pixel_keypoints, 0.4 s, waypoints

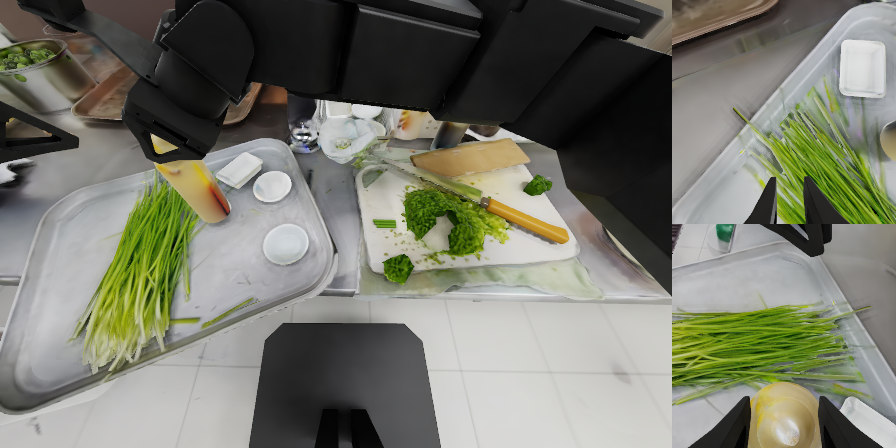R -208 -98 256, -76 34 55, -3 -87 49, 38. L -359 -112 277, 29 -12 95, 89 39 -22, 15. Base. Camera 340, 0 -50 -86

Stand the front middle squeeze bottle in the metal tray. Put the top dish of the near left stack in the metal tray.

R372289537326409548338374512 L080312500236380498216366502 B500500500
